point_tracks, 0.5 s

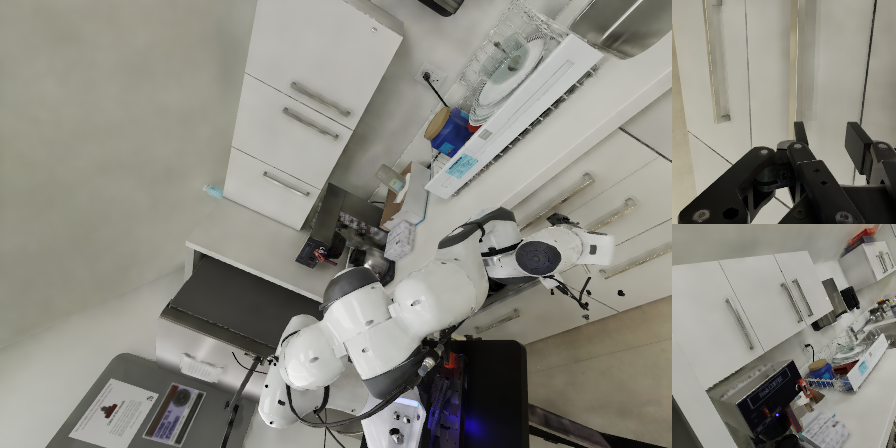R 662 20 731, 79 -13 60, -45 -79 42, 35. Camera 544, -89 -42 -16
0: (568.0, 238.7, 0.659)
1: (588.6, 239.5, 0.720)
2: (571.8, 223.4, 0.743)

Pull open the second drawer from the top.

0: (581.6, 244.0, 0.707)
1: (598.7, 241.9, 0.770)
2: (582.3, 226.9, 0.791)
